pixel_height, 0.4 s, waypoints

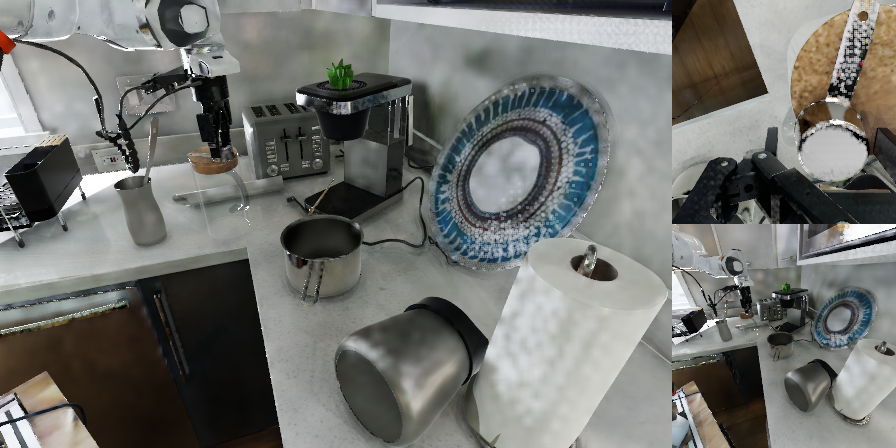R -269 306 838, 1 100 -1, 5 1 100, 72. Camera 536, -1 52 85, 100 2 0

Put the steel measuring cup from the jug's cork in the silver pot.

R221150229501500501460
